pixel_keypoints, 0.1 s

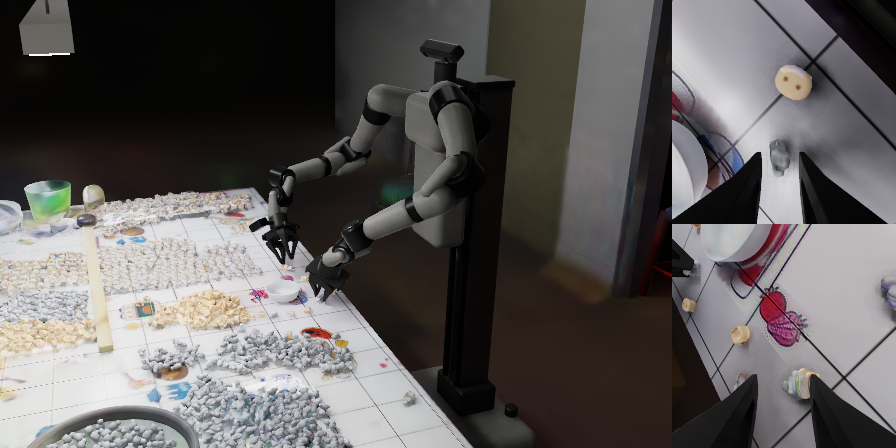R -142 98 2029, 22 88 -43, -73 44 52, 33. L -37 185 1844, -21 73 65, 84 47 -26, 23. Camera 825, 0 -94 -34

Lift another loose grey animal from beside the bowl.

R443496500458544499444558501 L495559500494614500477600500
